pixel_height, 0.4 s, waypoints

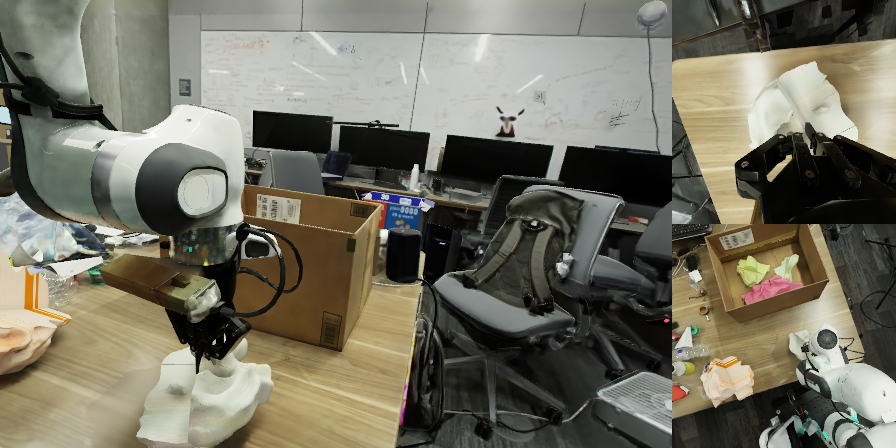R -154 328 407, 0 100 -1, -91 0 40, 9. Camera 436, 2 25 97, 100 -9 0

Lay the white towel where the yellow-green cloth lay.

R210371100501500500491
